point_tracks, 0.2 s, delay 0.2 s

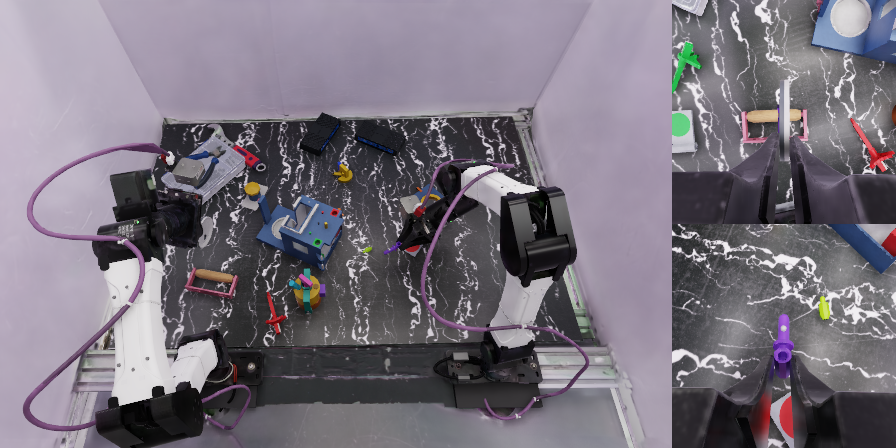R 157 45 985, -81 51 29, -35 -82 46, 12. L -279 8 824, 15 -21 96, 97 21 -11, 7. Camera 962, -1 -50 -87
0: (446.0, 217.1, 0.950)
1: (404.4, 248.3, 0.978)
2: (398.8, 237.2, 0.992)
10: (163.2, 243.5, 0.708)
11: (203.0, 229.5, 0.822)
12: (190.6, 226.6, 0.825)

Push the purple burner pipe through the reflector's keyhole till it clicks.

0: (434.0, 238.3, 0.964)
1: (386.5, 255.7, 0.996)
2: (385.0, 248.2, 1.005)
10: (191.1, 232.6, 0.677)
11: (222.6, 228.1, 0.796)
12: (212.5, 227.4, 0.797)
